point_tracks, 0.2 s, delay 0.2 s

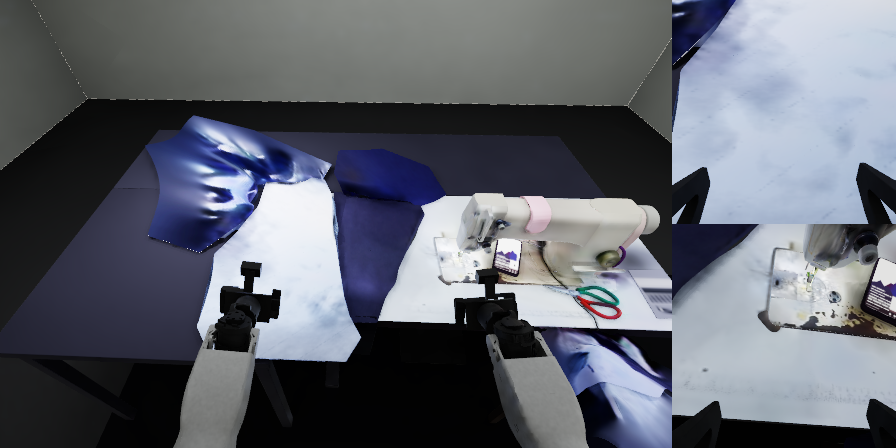R 349 189 825, 8 -14 99, 99 -11 -9, 90. L -201 170 829, -4 -18 98, 99 12 6, 89. Base. Camera 865, -1 -69 -72
0: (495.5, 321.0, 0.707)
1: (453.9, 302.1, 0.831)
2: (499.2, 298.1, 0.820)
10: (244.4, 313.6, 0.711)
11: (277.5, 294.3, 0.833)
12: (233.4, 289.8, 0.826)
base: (0.000, 0.000, 0.000)

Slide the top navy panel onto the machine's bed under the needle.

0: (495.5, 321.1, 0.707)
1: (453.9, 302.2, 0.831)
2: (499.2, 298.2, 0.820)
10: (244.5, 313.5, 0.711)
11: (277.5, 294.2, 0.833)
12: (233.5, 289.7, 0.826)
base: (0.018, 0.008, 0.006)
